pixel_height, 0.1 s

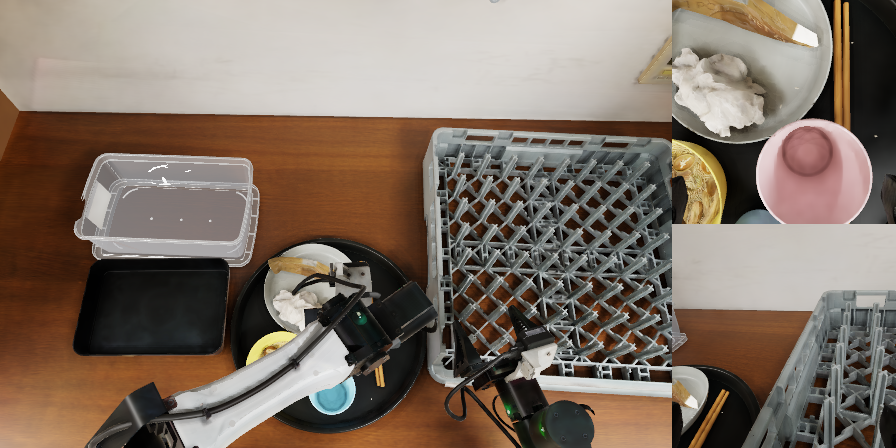R 231 730 197, -28 7 96, 95 14 27, 94. L 20 773 207, -9 91 41, 99 5 10, 94. Camera 913, 0 90 44, 100 0 0

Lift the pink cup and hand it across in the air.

L356318143501499496500
